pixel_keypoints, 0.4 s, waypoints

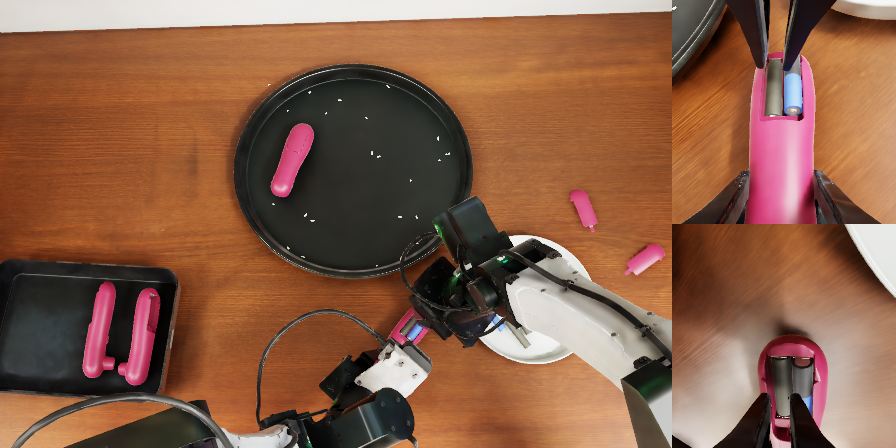R 116 124 896, -37 33 87, 68 73 2, 11. L 67 184 887, 40 -39 83, 75 66 -5, 31. Camera 925, -3 -37 -93

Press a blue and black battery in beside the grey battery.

R633610510579635508591655507 L514789502558719503537691502
